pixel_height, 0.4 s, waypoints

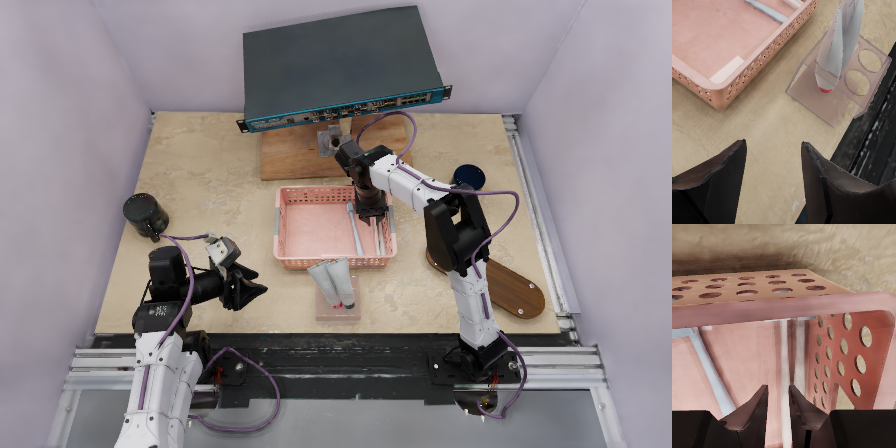R 108 928 524, 16 97 20, 99 -16 1, 14. L -161 837 319, 82 34 47, 56 -25 -79, 42. Camera 970, 1 88 48, 100 -1 0

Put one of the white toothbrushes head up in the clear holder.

R375229012497498498499 L257281133500500500499
